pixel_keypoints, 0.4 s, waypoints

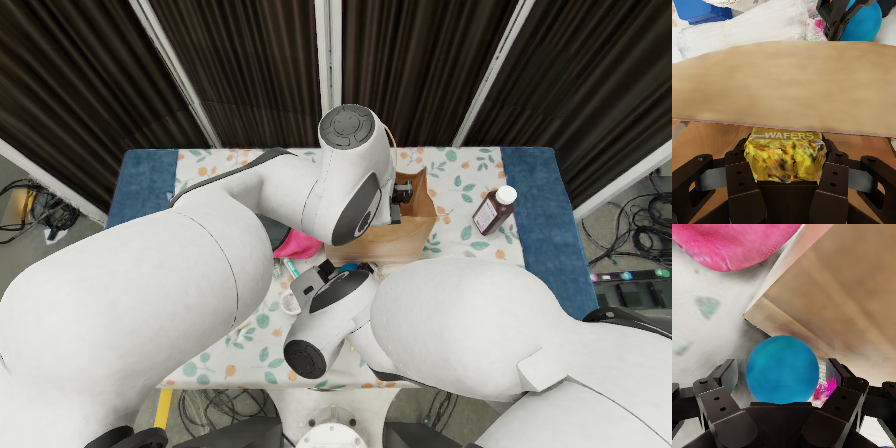R 30 121 854, 23 -23 94, 74 -58 -33, 77. L 91 -39 766, 24 25 94, -97 10 22, 50. Camera 874, -3 -38 -92

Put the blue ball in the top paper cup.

R501613500497597501531561498 L536444520527477517563471514
